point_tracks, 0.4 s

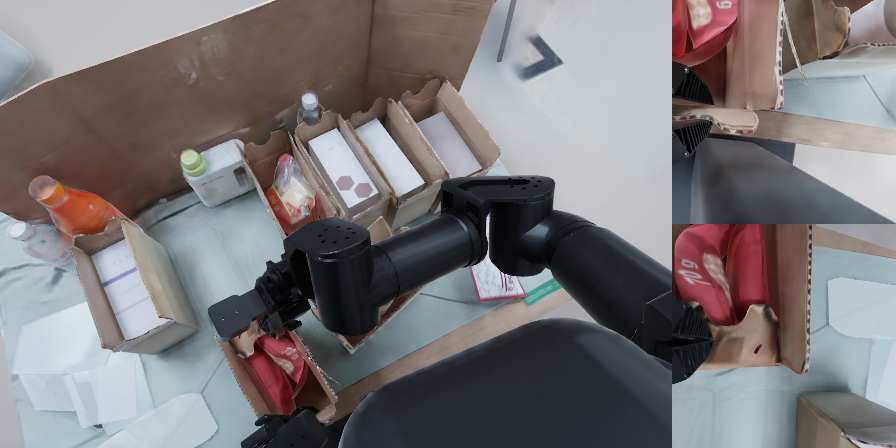R -124 178 754, -32 52 80, -56 -78 29, 0. L -40 337 710, 43 2 90, 56 78 -29, 11. Camera 921, 0 -35 -94
0: (281.8, 297.2, 0.659)
1: (270.6, 326.8, 0.751)
2: (265.0, 317.4, 0.757)
10: (272.7, 454.5, 0.602)
11: (317.5, 429.5, 0.705)
12: (307.5, 412.6, 0.714)

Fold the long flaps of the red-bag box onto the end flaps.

0: (282.4, 297.6, 0.660)
1: (271.4, 327.1, 0.753)
2: (265.9, 317.8, 0.758)
10: (266.6, 453.5, 0.570)
11: (317.7, 433.0, 0.671)
12: (300.9, 405.1, 0.685)
